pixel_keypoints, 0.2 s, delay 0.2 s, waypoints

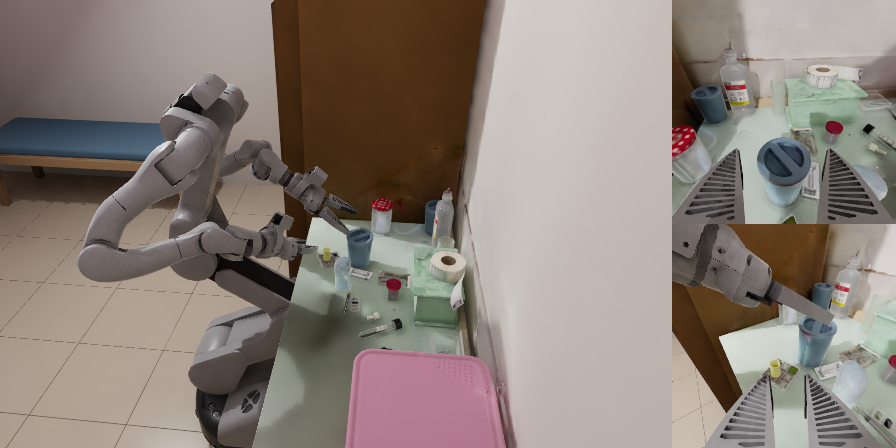R -88 71 1632, 54 7 84, 77 37 -52, 43. L 45 -10 1688, 82 55 16, -22 55 -80, 108. Camera 1122, 0 -83 -56

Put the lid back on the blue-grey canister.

R450531500465527501481540498 L483464499508511496516477501
